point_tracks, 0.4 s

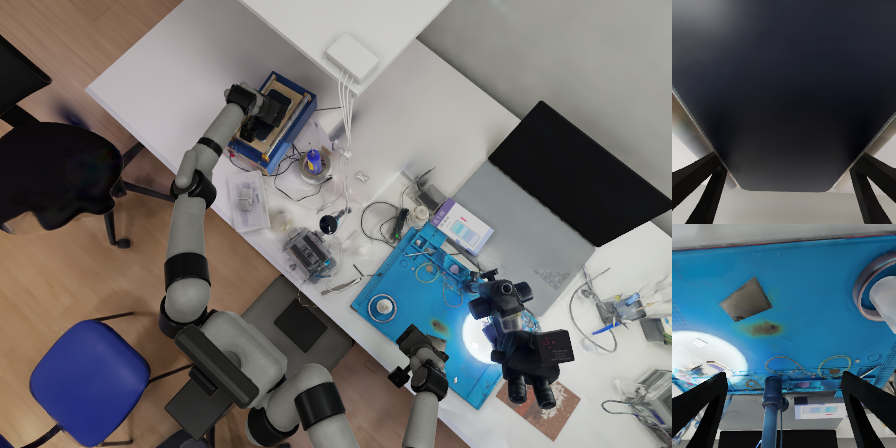R 235 322 1233, 21 -3 98, -74 -66 14, 79. L -201 -354 1407, 20 -14 97, -86 -50 10, 85. Camera 1433, 0 -21 -98
0: (421.4, 356.9, 1.116)
1: (436.7, 355.8, 1.226)
2: (408.7, 330.3, 1.240)
10: (256.8, 105.2, 1.291)
11: (256.8, 101.6, 1.413)
12: (285.5, 117.6, 1.402)

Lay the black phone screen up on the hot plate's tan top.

0: (421.4, 356.9, 1.116)
1: (436.9, 355.8, 1.226)
2: (408.7, 330.3, 1.240)
10: (256.3, 106.7, 1.297)
11: (261.5, 106.5, 1.417)
12: (279.0, 116.1, 1.410)
